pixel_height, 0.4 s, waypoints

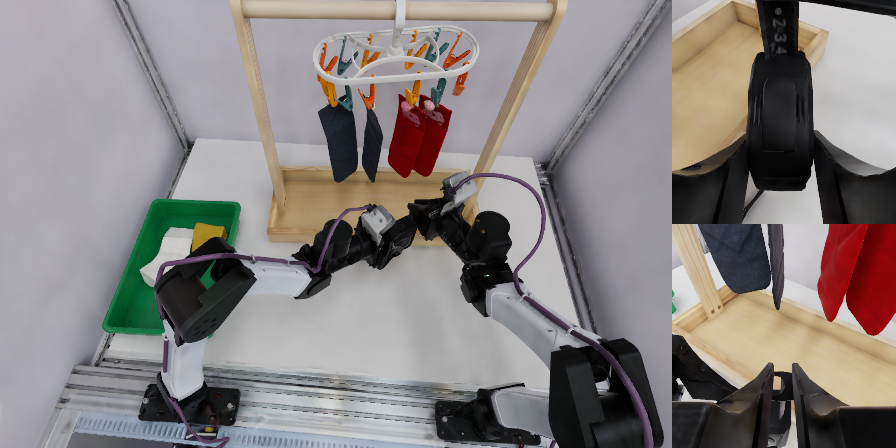R 166 652 488, -52 3 85, 85 1 52, 14. L 126 751 459, 84 16 51, 52 -1 -85, 44. Camera 889, -1 83 56, 100 1 0

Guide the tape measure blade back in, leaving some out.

R414212208493501498486 L393239139499500500456
